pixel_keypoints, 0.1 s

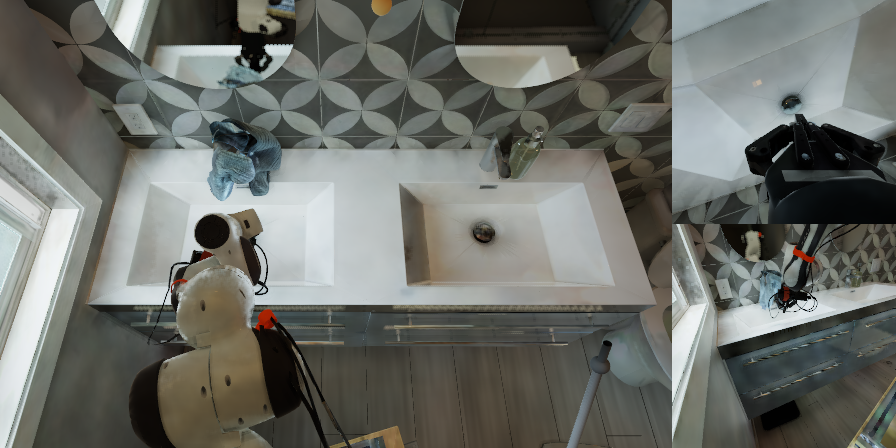R -277 36 1200, -7 7 100, -94 -35 -4, 0. Camera 1098, 0 -46 -89

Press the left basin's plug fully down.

R397513523406517521399513521
